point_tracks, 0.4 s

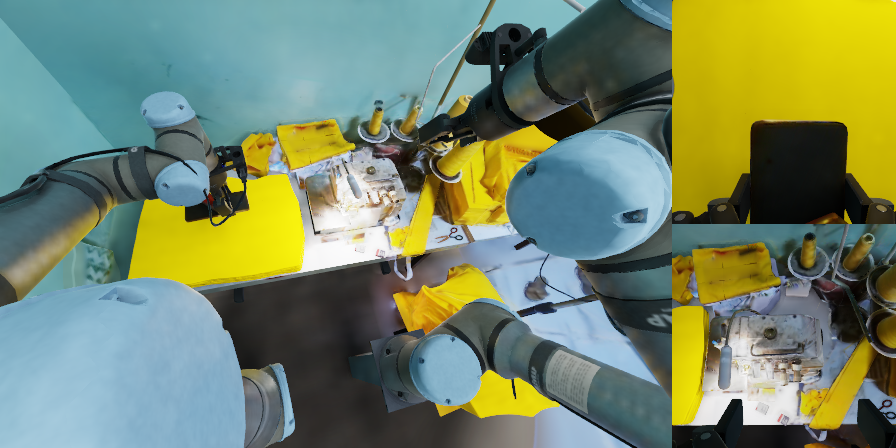R 204 -156 473, -19 4 98, 97 -13 19, 88. L -304 -58 690, -2 45 89, 34 84 -42, 70. Camera 740, 10 -49 -86
0: (490.4, 115.1, 0.356)
1: (415.4, 146.3, 0.463)
2: (464.2, 142.5, 0.484)
10: (211.2, 177.5, 0.583)
11: (232.2, 216.7, 0.671)
12: (227.1, 191.3, 0.708)

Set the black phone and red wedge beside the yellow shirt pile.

10: (202.6, 184.3, 0.576)
11: (224.4, 220.3, 0.667)
12: (221.2, 200.0, 0.697)
